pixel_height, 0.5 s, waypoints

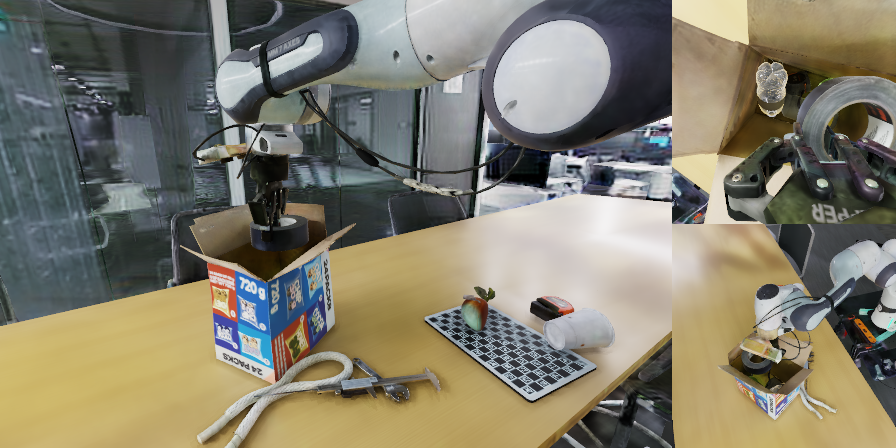R -142 218 659, -9 100 2, 25 1 97, 28. Camera 489, -1 29 96, 100 2 0

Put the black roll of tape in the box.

R274280166501500501472
